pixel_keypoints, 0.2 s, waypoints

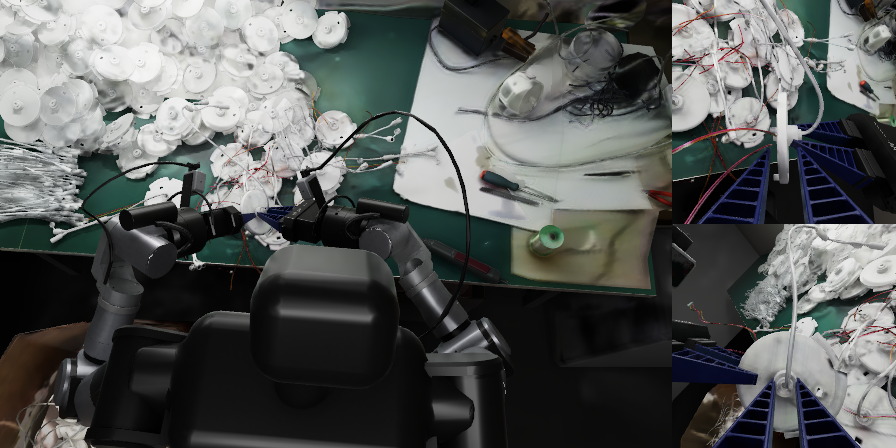R -152 -25 1211, -89 -24 38, 45 -45 77, 20. L -186 -17 1191, 52 -23 82, 82 -13 -56, 28. Camera 1320, 1 -33 -94

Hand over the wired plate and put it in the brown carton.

R478501500426484507431478494 L371508500415487506408489493
